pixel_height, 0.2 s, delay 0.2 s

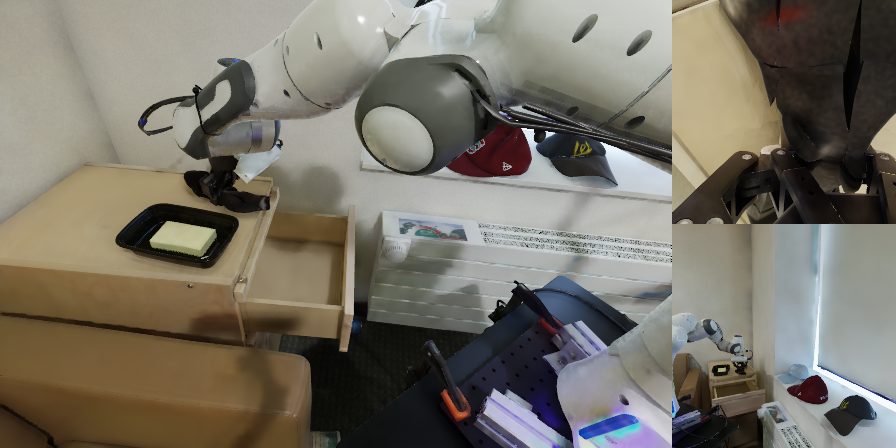R -262 493 688, -26 96 12, -41 0 -91, 42. Camera 506, 4 64 77, 100 -7 0

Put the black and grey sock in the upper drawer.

R222196013499501499459
